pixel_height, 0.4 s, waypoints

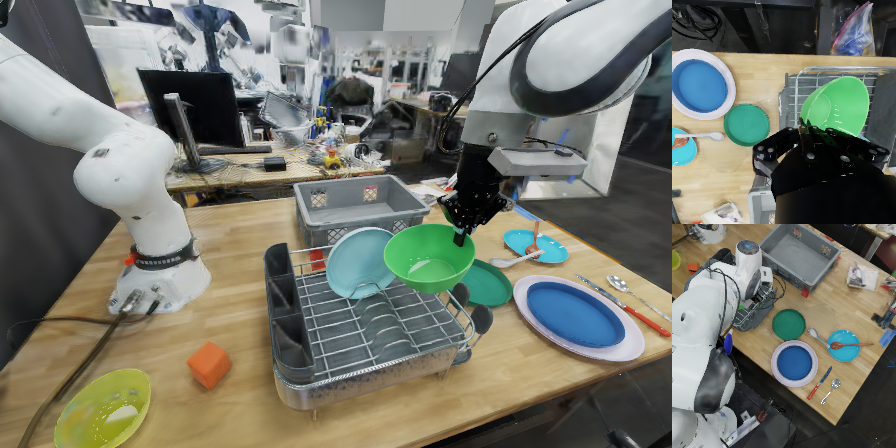R 237 289 405, -4 99 -13, -96 -8 -26, 4. Camera 528, 1 54 84, 100 -2 0

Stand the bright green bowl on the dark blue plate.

R537244216500502514497
